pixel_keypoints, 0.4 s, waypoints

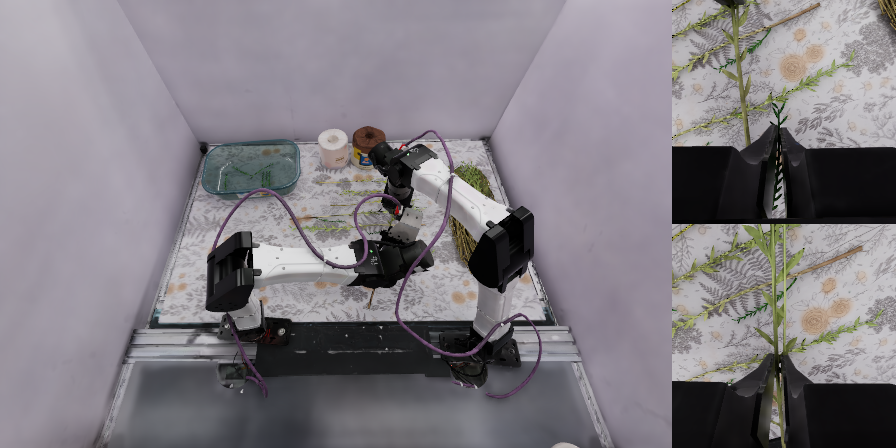R 169 -42 843, 17 16 97, 94 27 -22, 6. L 154 68 773, 34 -35 87, 91 35 -22, 4. Camera 850, -3 -51 -86

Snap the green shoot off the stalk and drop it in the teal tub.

R559463497556477497561479499 L550578493569552485564547485
